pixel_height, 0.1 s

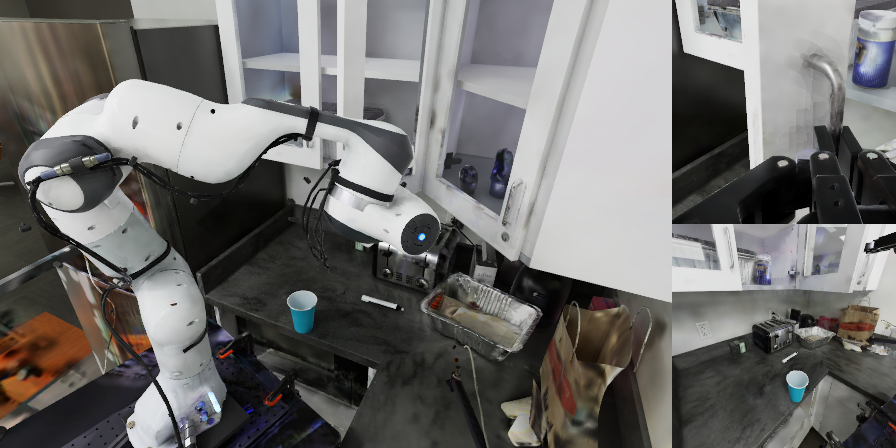R 56 350 821, -21 15 97, 98 0 21, 9. Camera 943, 0 49 87, 100 0 0

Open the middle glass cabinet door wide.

R379187593497496499491
